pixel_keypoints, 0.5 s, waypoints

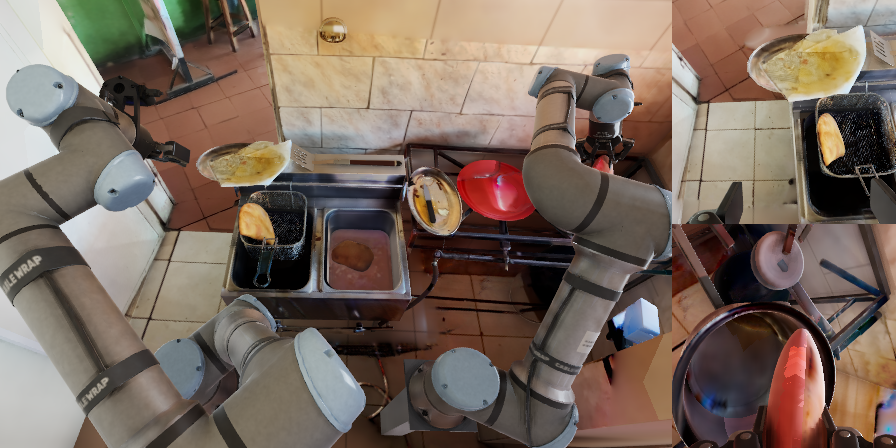R 799 -174 1055, 37 72 59, 73 17 -66, 37. L -363 -132 742, 1 9 100, 100 6 -1, 87. Camera 1835, 1 -56 -83

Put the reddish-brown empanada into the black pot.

R762378533750427527769429533
